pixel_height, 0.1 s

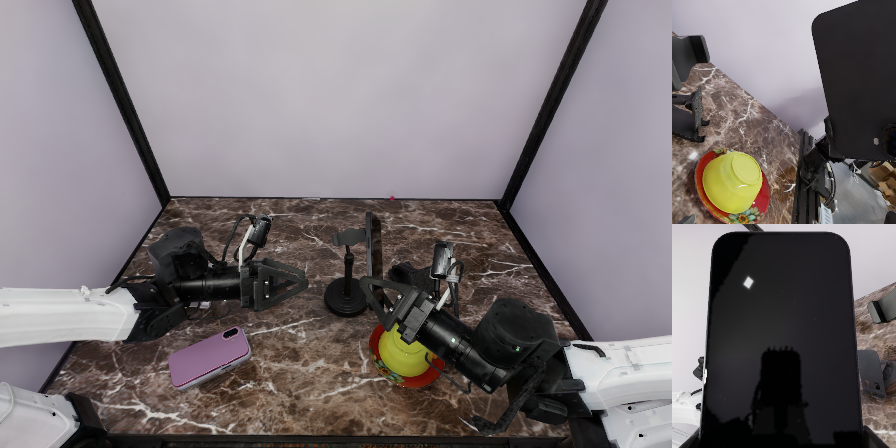R 64 389 308, -75 -8 65, 38 76 52, 72. L -58 431 354, 99 6 11, 12 -66 -74, 94. Camera 660, 1 65 76, 100 -1 0

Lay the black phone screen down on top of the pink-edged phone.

R367285280496485519460 L298270257481506498501
